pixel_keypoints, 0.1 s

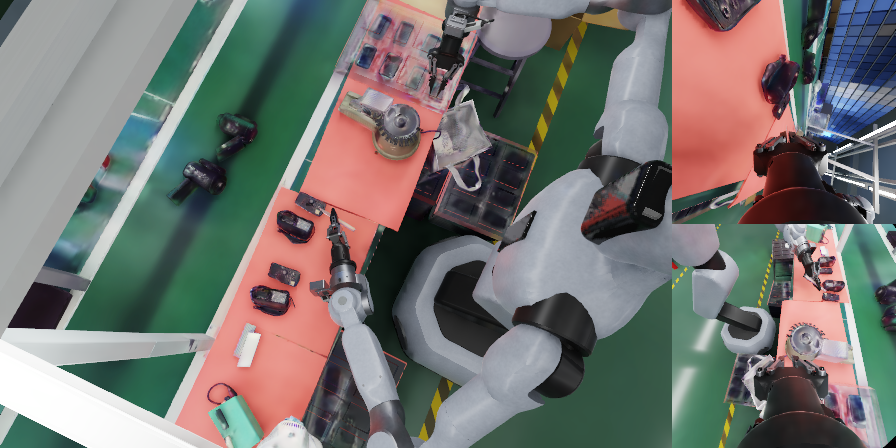R 261 -347 1297, -13 64 76, -95 -29 8, 17. L -6 -35 1352, -13 -82 56, -31 -50 -80, 7. Camera 1365, 0 -23 -97

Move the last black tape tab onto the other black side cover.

R611244500605308500590301500 L506535496499477499501483494
